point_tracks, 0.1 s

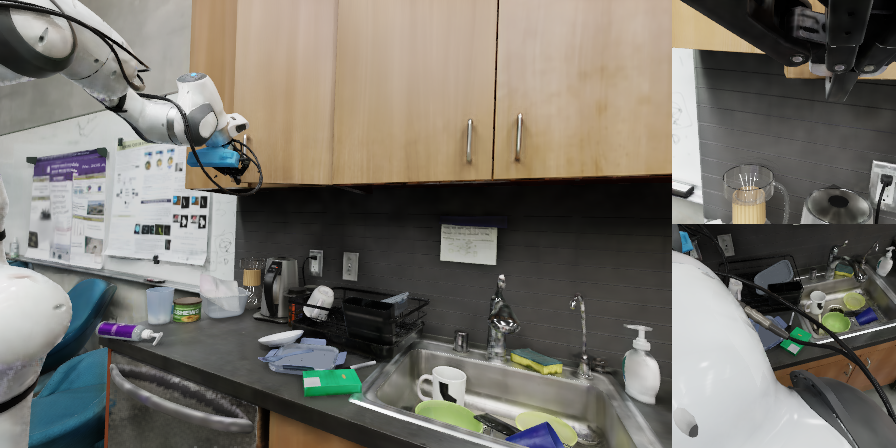R -313 -140 1039, 8 61 79, 99 3 -13, 0. Camera 504, 4 -100 0
0: (224.7, 150.5, 0.944)
1: (234.8, 180.2, 1.040)
2: (240.8, 180.3, 1.037)

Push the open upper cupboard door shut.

0: (231.1, 152.5, 0.987)
1: (241.8, 180.4, 1.084)
2: (247.6, 180.5, 1.080)
